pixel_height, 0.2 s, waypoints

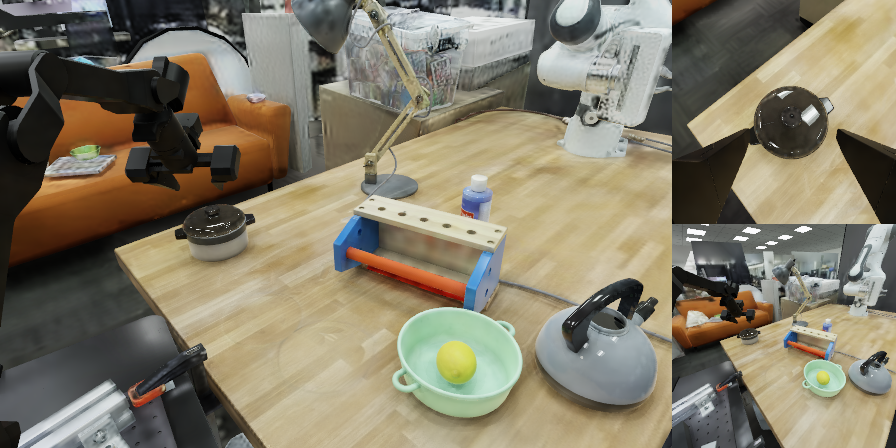R -270 312 718, 2 83 56, 100 1 -4, 79. Camera 471, -2 49 87, 100 5 0

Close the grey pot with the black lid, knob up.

done
